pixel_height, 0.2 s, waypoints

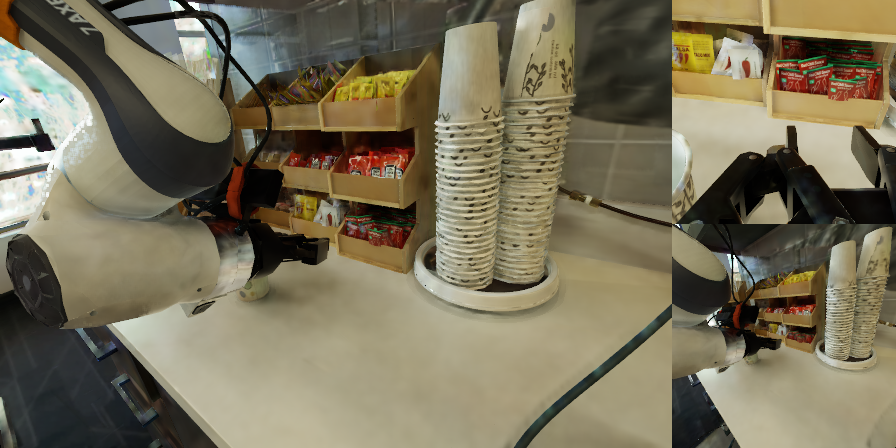R -66 230 472, 47 37 80, 87 -1 -50, 46. Camera 342, -4 39 92, 99 11 0

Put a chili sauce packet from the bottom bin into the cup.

R337239100498510502501
